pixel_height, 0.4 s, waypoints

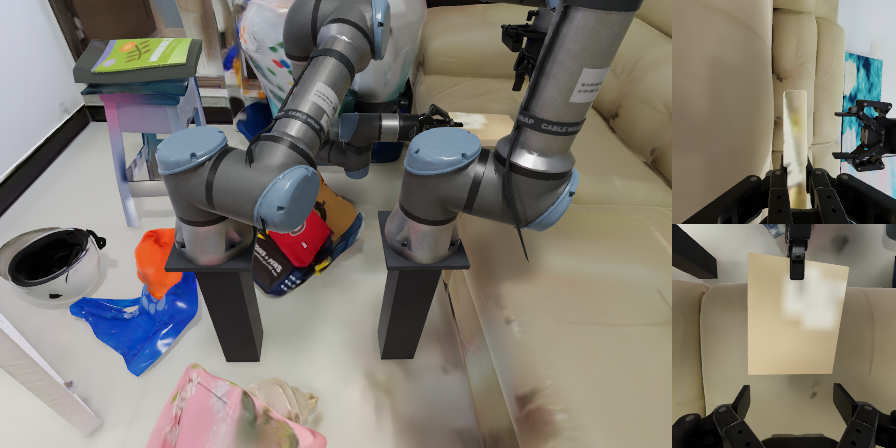R 491 438 944, 0 100 0, -3 0 100, 88. L 346 531 953, 100 1 2, 1 -100 1, 20. Camera 589, 1 69 73, 100 -2 0

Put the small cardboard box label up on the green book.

R536062245500500500500 L418116083507474501481
